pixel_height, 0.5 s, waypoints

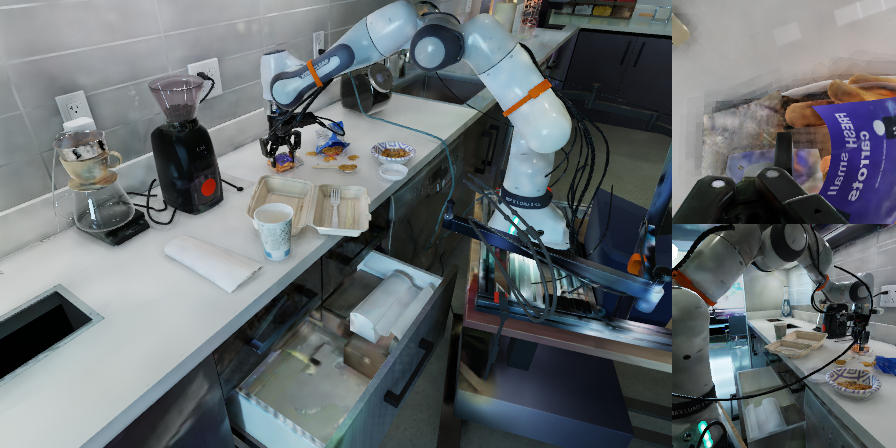R -176 610 1277, 0 100 -2, -80 -1 -59, 60. Camera 630, 0 56 83, 100 0 0

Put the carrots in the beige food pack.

R283163019500500499459
